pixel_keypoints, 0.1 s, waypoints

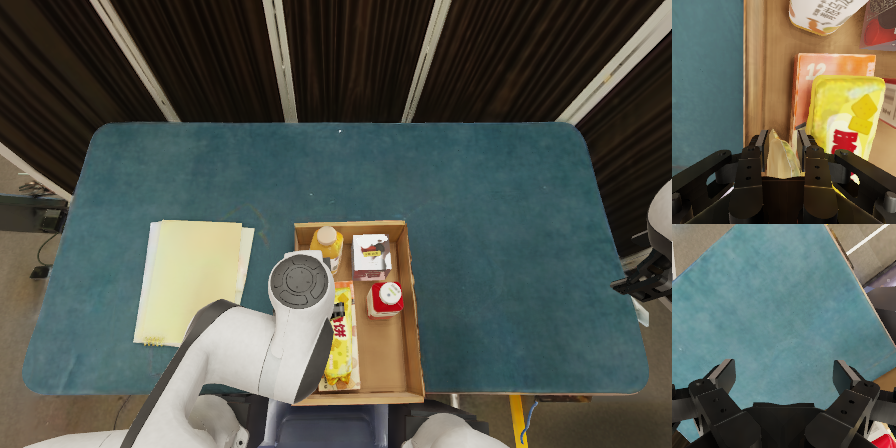R 459 62 567, 0 36 93, -59 75 -29, 85. L -51 190 735, -3 38 93, 100 -8 6, 27. Camera 870, 1 -36 -93

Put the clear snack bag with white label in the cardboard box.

R859523499804519500779601498 L471618426487631439459634437
